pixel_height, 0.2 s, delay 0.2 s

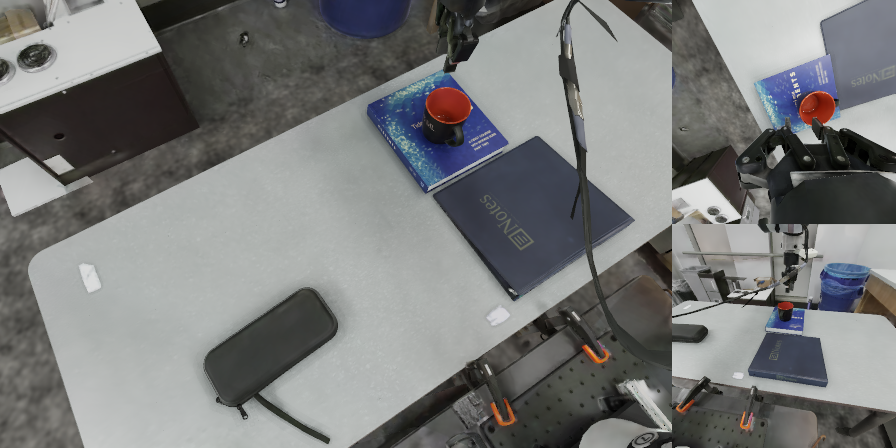R 206 578 582, 2 100 -6, 18 -6 -98, 39. Camera 768, 0 92 39, 100 0 0

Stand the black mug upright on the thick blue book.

R452048214497497501501
